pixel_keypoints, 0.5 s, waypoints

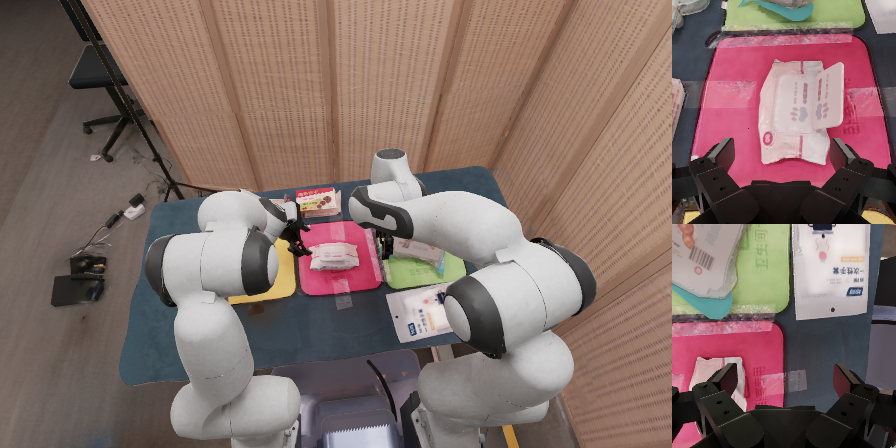R 139 66 1130, 2 72 69, 12 69 -72, 85. L -93 58 1269, 58 38 72, 12 83 -54, 85. Camera 1182, -1 -57 -82

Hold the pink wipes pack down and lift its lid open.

R558492483551516488558557482 L444502460470547457468502466
